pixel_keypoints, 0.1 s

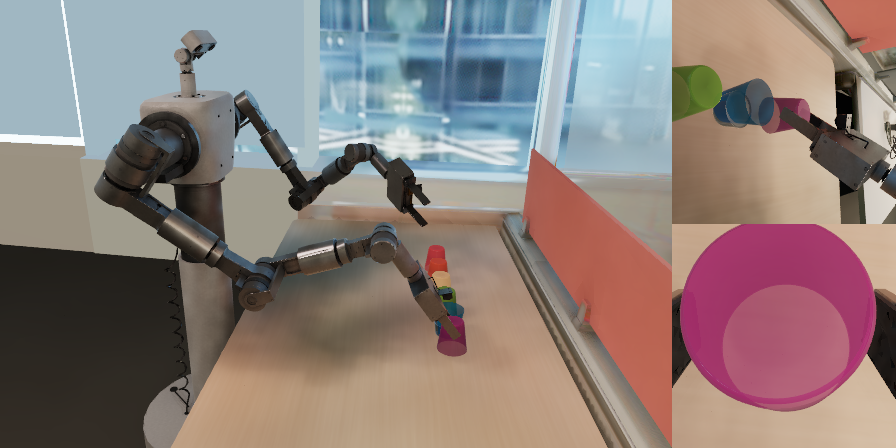R 298 265 1367, 58 76 29, 2 34 -94, 62. L 271 -37 1636, 49 67 -56, -5 -62 -78, 94. Camera 808, 0 -94 -34

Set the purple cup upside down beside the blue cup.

R590610504611650497617669510 L565444499589461499587497499
